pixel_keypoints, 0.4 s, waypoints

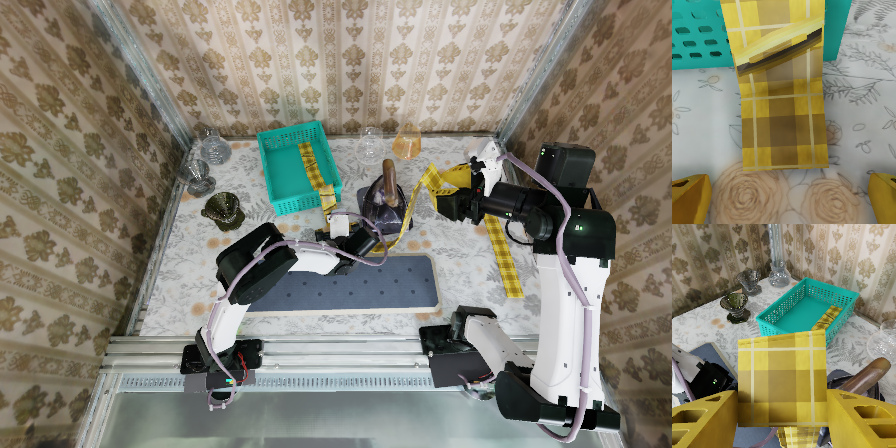R 195 -71 579, -74 -30 60, 61 -67 42, 44. L -1 15 961, -16 -47 87, 98 -19 8, 76. Camera 852, -3 -50 -87

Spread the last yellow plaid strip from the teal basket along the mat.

R700421404632366414640358378 L507538501515504502484513502
